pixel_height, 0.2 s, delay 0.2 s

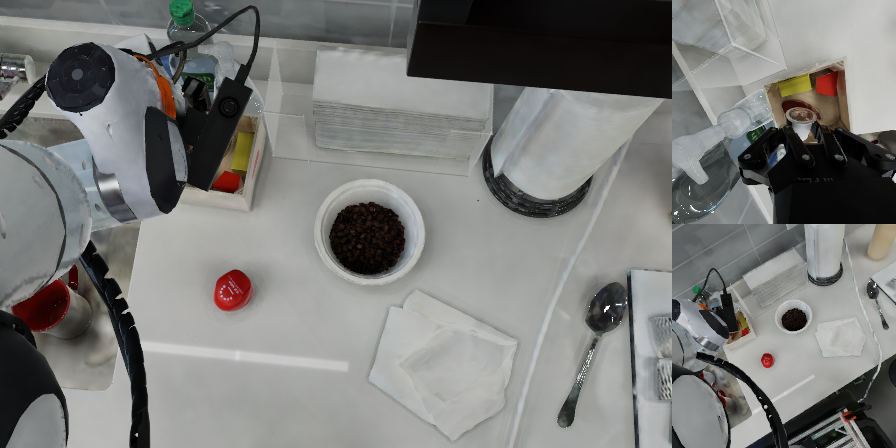R -196 878 394, 13 96 25, -41 28 -87, 36. Camera 948, 0 96 29, 100 0 0

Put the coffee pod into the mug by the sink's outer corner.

R160159119496515506464
